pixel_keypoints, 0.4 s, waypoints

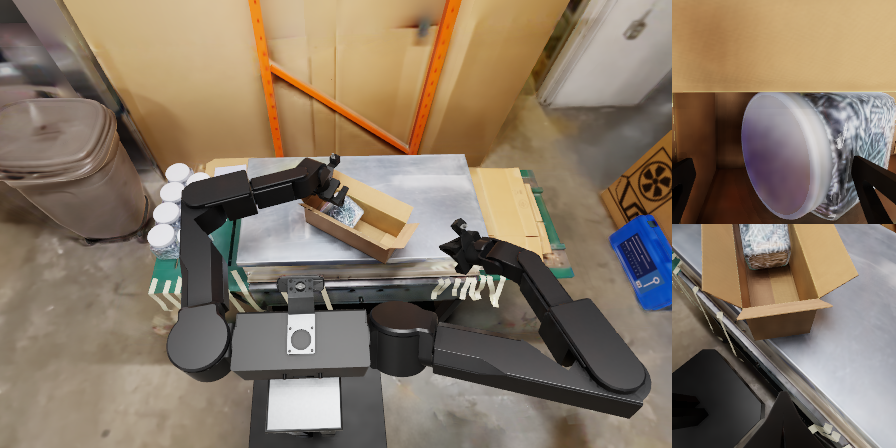R 293 66 1002, -57 -8 82, 67 -63 40, 0. L -25 -85 1176, 23 38 89, 85 36 -38, 99. Camera 1254, 2 -52 -86

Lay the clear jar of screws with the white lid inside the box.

R645546500604540500608532500 L482423474508464479474441477
